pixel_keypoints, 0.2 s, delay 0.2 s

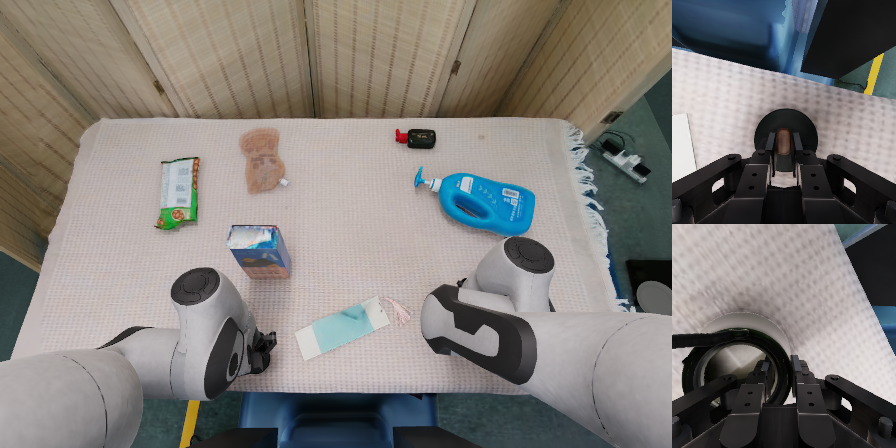R 259 224 779, -4 56 83, -54 68 -49, 16. L -177 284 775, 7 60 80, -98 20 -6, 13. Camera 857, -2 -40 -91

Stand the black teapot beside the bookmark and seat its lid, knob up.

R641621478622646477619657486 L401665487413698488422694488
